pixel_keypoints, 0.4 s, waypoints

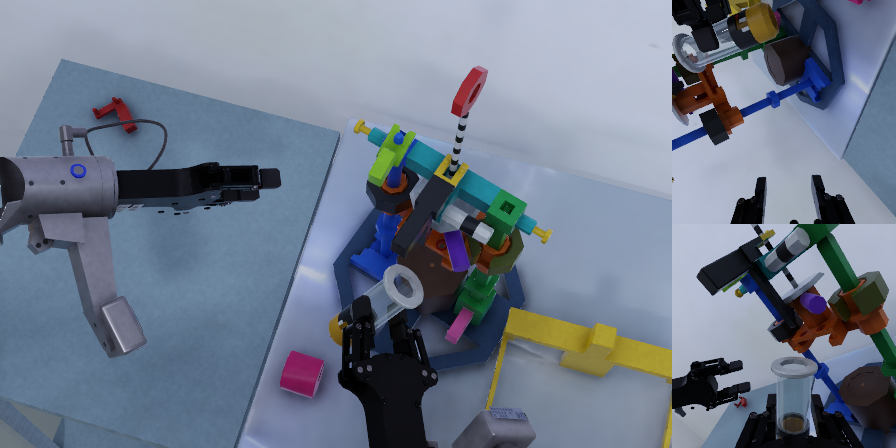R 39 80 948, -11 -91 41, 80 16 58, 32. L -75 -36 993, 88 -5 48, -46 20 87, 43. Camera 1031, 0 -41 -91

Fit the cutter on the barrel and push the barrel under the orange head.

R527821517538621526559629498 L297457503408466504435442500
